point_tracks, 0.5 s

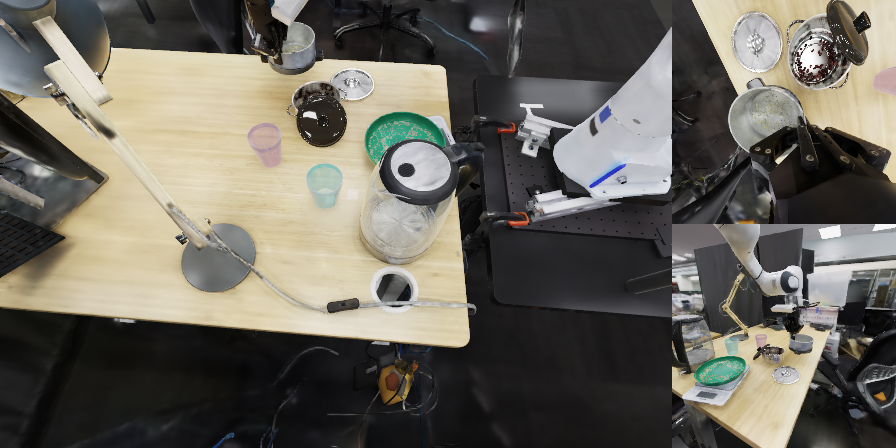R -137 -395 784, 7 39 92, -43 84 -33, 4. Camera 639, 0 -44 -90
0: (265.3, 8.9, 0.673)
1: (281.0, 55.3, 0.788)
2: (276.1, 62.1, 0.780)

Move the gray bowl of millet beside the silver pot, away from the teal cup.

0: (265.6, 39.1, 0.738)
1: (278.5, 78.0, 0.853)
2: (274.7, 83.5, 0.846)
